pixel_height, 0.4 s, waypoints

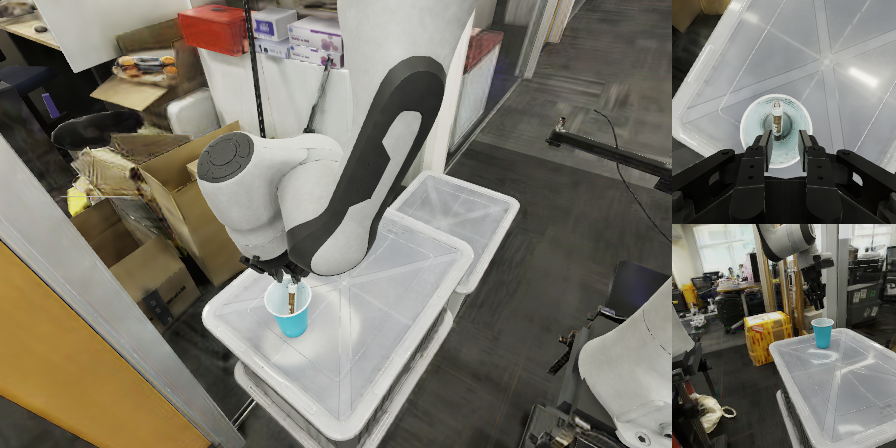R -119 527 408, 4 97 25, 99 0 -14, 25. Camera 722, -4 70 72, 100 5 0

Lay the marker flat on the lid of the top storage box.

R291295099501510500501
